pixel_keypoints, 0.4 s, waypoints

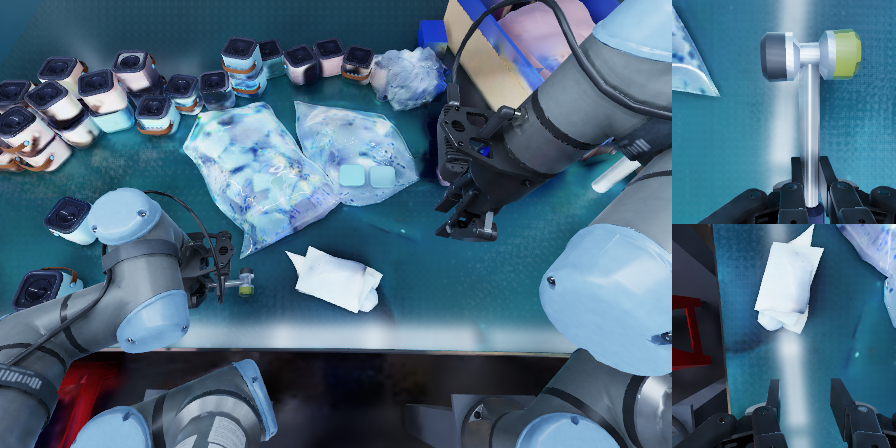R 158 -7 494, -25 43 87, 10 -88 46, 36. L -264 125 694, 0 44 90, 10 89 -44, 13. Camera 747, 0 -44 -90

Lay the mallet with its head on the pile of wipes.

R662424500608520498607466502 L434543491447582496447567488
